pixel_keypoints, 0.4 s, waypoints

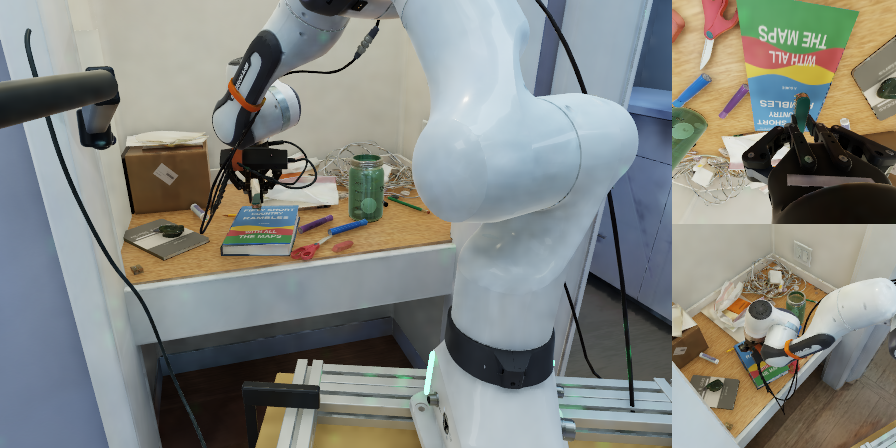R -198 -66 1158, -4 77 63, -100 2 -9, 23. Camera 482, 0 -92 -39

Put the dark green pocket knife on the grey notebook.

R351403427358468433348471428
